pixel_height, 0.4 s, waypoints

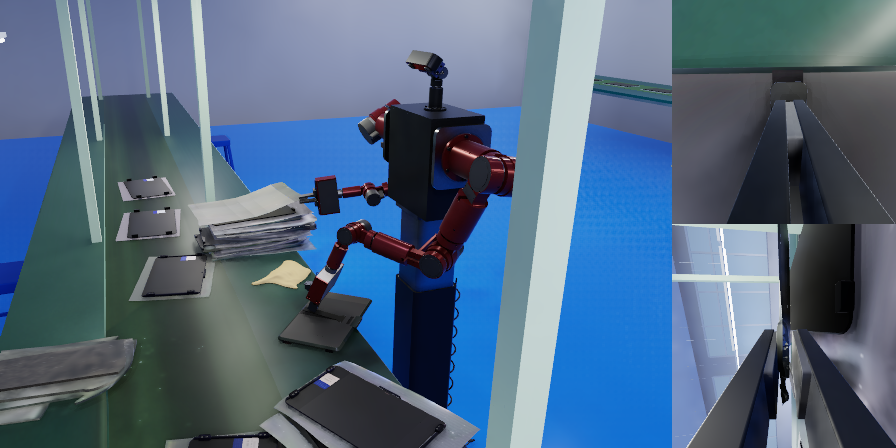R -137 736 2311, -99 11 -11, 11 99 2, 9. L -71 892 1687, -37 92 14, 34 0 94, 0. Camera 935, 0 34 94, 100 0 0

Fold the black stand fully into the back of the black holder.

R304204176499501498491 L313306043500500500500
